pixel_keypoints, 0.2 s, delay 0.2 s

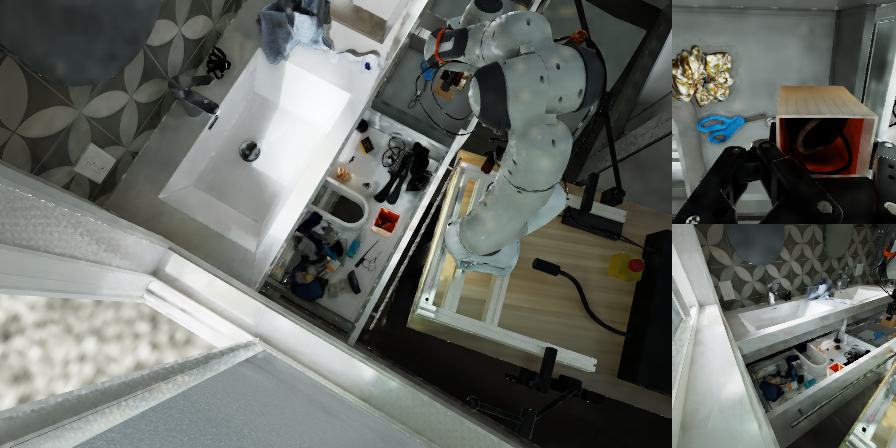R 360 -453 1374, -1 23 97, -48 85 -21, 65. Camera 1194, 0 -21 -98

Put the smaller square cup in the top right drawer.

R621267556616285550606311553
